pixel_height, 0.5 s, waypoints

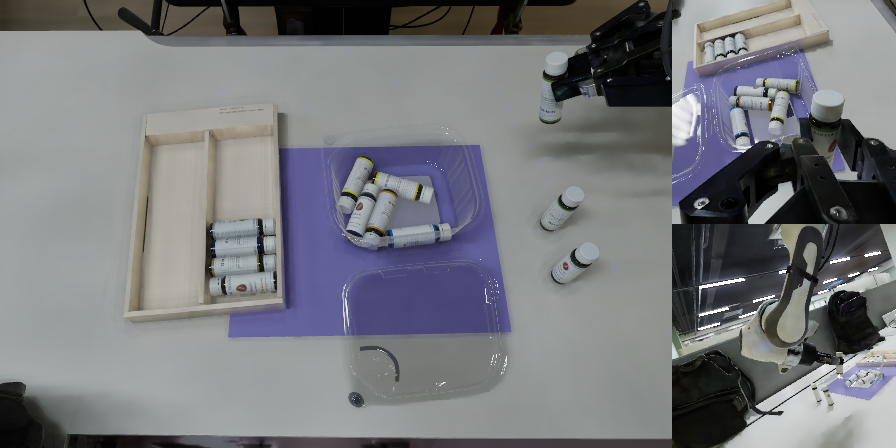R 232 384 353, -84 53 4, 15 17 97, 22. Camera 553, -1 90 44, 100 1 0

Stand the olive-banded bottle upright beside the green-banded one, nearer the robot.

R577125102515444533479
